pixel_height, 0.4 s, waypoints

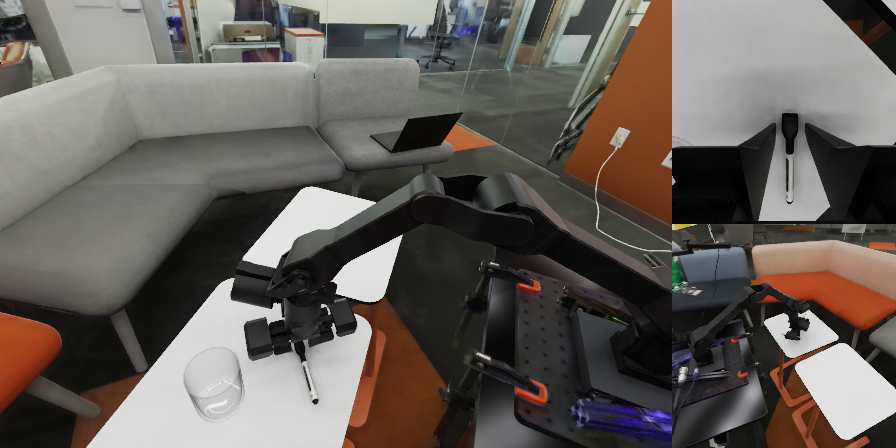R -36 557 359, -5 99 16, 94 -1 33, 33. Camera 574, 3 60 80, 100 -6 0

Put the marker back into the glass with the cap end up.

R300346015500500500467
